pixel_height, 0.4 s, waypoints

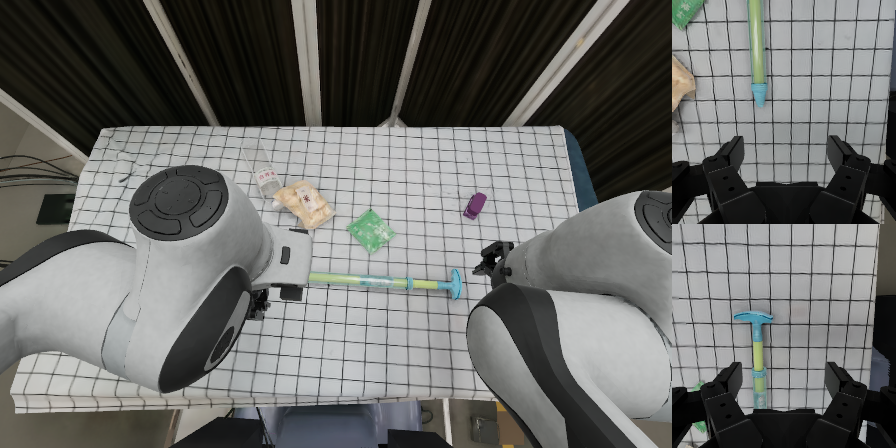R 260 531 81, 0 100 0, -7 0 -100, 72. L -115 529 105, -1 100 2, -7 1 -100, 73. Camera 729, 1 93 37, 100 -1 0

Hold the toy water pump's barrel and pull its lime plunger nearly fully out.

R463282117500500500491 L326274116499499499490
